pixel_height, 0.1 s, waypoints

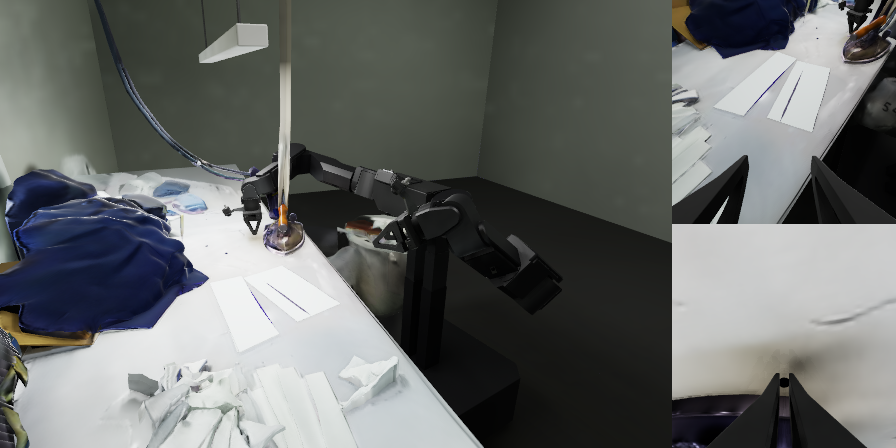R -307 559 1449, 4 100 1, -18 0 98, 7. L 102 334 820, -74 51 44, 52 0 86, 49. Base. Camera 585, 0 34 94, 100 0 0

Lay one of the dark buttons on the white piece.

R253226047498500502493 L383239250500499500501 B500500500
